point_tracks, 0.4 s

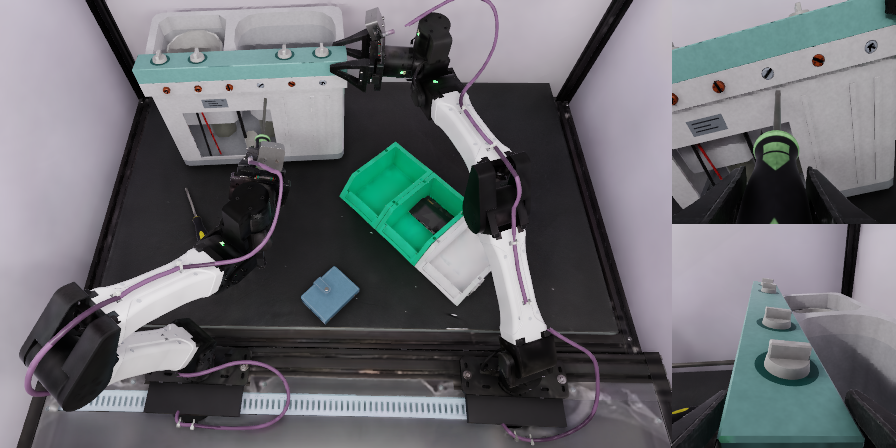R 4 -325 905, -100 -8 2, 8 -87 48, 57. L -138 -128 859, -3 -84 54, 97 12 23, 31. Camera 955, -1 -47 -88
0: (399.3, 61.9, 0.903)
1: (336.4, 71.7, 0.887)
2: (339.4, 44.1, 0.924)
10: (257.7, 208.1, 0.794)
11: (275.3, 157.1, 0.865)
12: (248.0, 153.0, 0.853)

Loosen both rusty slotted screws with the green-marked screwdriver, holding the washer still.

0: (400.3, 61.6, 0.904)
1: (337.4, 69.8, 0.889)
2: (340.4, 44.6, 0.924)
10: (283.1, 205.4, 0.792)
11: (291.6, 153.6, 0.862)
12: (271.6, 148.4, 0.845)
